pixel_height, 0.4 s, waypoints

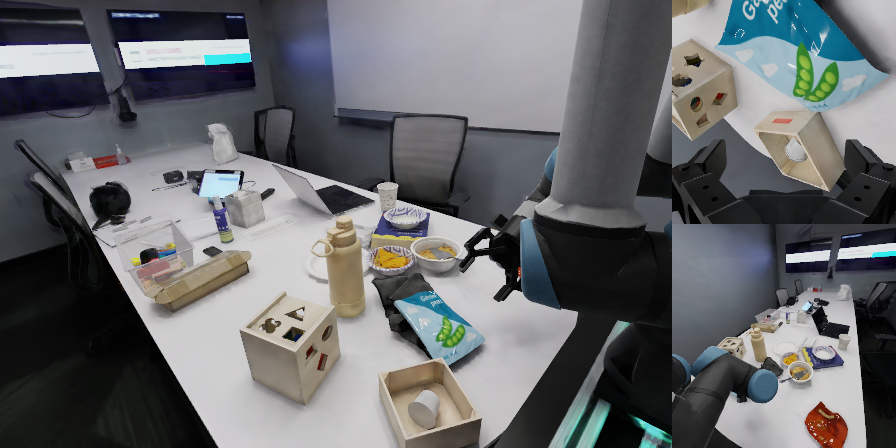R 262 432 582, -70 64 -31, 71 63 -31, 85. Camera 589, -4 42 91, 100 9 0

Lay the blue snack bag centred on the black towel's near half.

done
